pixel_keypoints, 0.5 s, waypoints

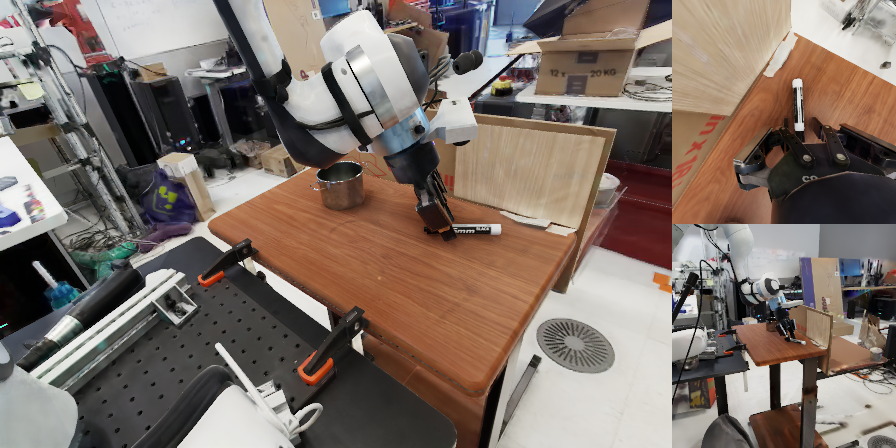R 188 3 587, 53 75 40, -19 56 -81, 45. Camera 361, -13 -83 -54

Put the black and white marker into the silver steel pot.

R580416500611497470611507532
